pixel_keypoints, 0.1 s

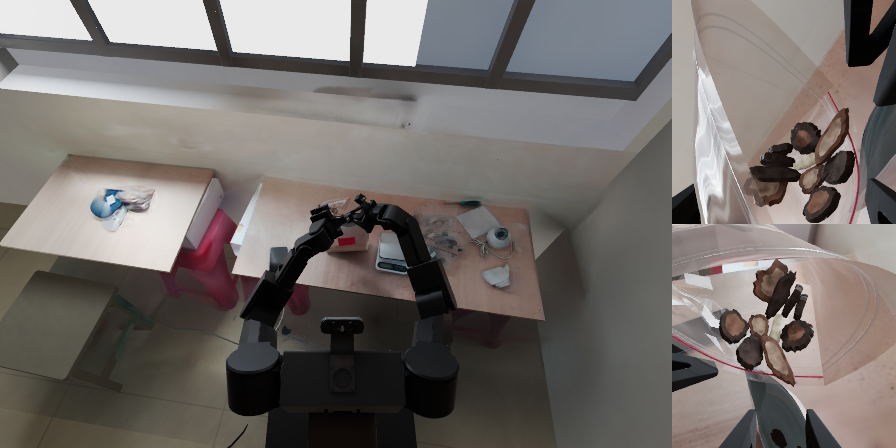R 56 -29 1310, -76 -3 65, 42 -78 46, 24. L -20 -31 1293, 18 -47 87, 46 82 34, 79. Camera 1367, -1 -55 -84

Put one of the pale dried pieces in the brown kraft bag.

R536488510507492511511482507 L487511500499498495490477505
